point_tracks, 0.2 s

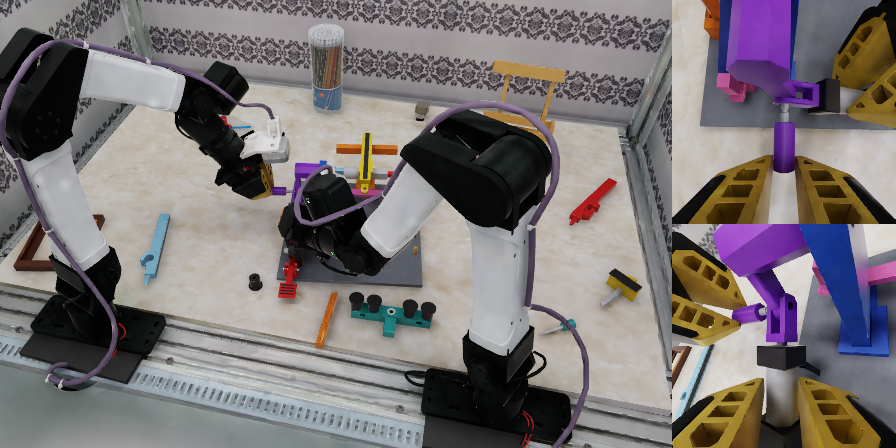R -68 -4 994, -46 -18 87, 83 26 50, 22. L -123 -63 1020, 57 59 57, -6 72 -69, 14. Camera 755, -1 -71 -70
0: (328.3, 235.2, 0.890)
1: (286.2, 218.6, 0.984)
2: (307.3, 225.1, 1.004)
10: (220.7, 142.7, 0.951)
11: (265.4, 195.0, 1.008)
12: (268.2, 181.8, 1.032)

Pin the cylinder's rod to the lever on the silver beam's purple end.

0: (328.8, 234.7, 0.890)
1: (292.3, 219.7, 0.989)
2: (302.3, 222.7, 0.999)
10: (225.7, 141.1, 0.951)
11: (270.9, 190.9, 1.011)
12: (272.5, 183.3, 1.025)
